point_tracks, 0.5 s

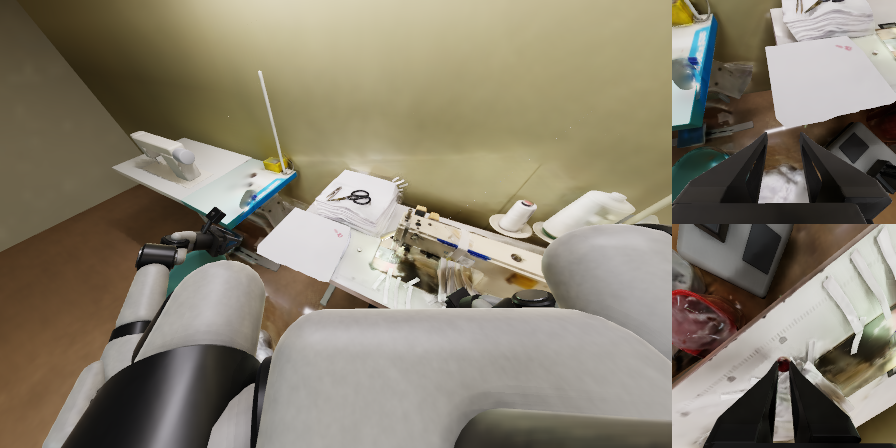R 351 278 585, -12 53 84, -44 -78 44, 12. L -361 55 668, 45 3 89, 79 45 -42, 39. Base. Camera 669, -2 -68 -74
0: (477.8, 306.9, 0.484)
1: (452.7, 318.5, 0.577)
2: (445.4, 308.1, 0.592)
10: (197.0, 241.2, 0.561)
11: (239.3, 243.5, 0.656)
12: (229.9, 235.5, 0.681)
base: (0.000, 0.000, 0.000)

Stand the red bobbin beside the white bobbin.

0: (453.3, 296.9, 0.502)
1: (430.8, 307.2, 0.600)
2: (426.7, 301.2, 0.608)
10: (197.1, 241.2, 0.562)
11: (239.4, 243.5, 0.656)
12: (229.9, 235.5, 0.681)
